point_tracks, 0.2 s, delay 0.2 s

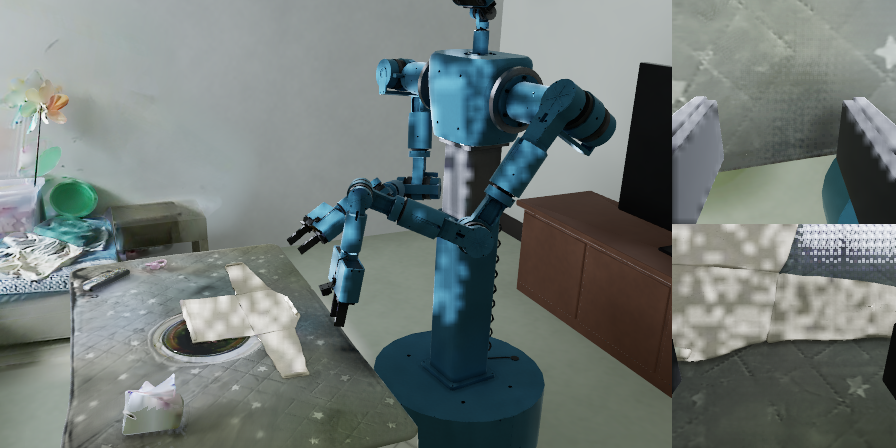R -116 61 2029, -77 61 -20, -45 -30 84, 72. L 4 221 1620, -17 94 31, -20 -34 92, 40. Base. Camera 877, 0 -94 -34
0: (328.2, 220.1, 2.052)
1: (303.6, 249.6, 1.990)
2: (291.2, 239.6, 2.067)
10: (346.4, 270.6, 1.583)
11: (335.3, 311.0, 1.647)
12: (340.3, 322.5, 1.592)
base: (0.000, 0.000, 0.000)

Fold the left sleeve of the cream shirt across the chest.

0: (328.2, 220.2, 2.052)
1: (303.6, 249.6, 1.990)
2: (291.1, 239.5, 2.067)
10: (346.4, 270.6, 1.583)
11: (335.4, 311.0, 1.647)
12: (340.3, 322.5, 1.593)
base: (0.020, -0.002, 0.008)
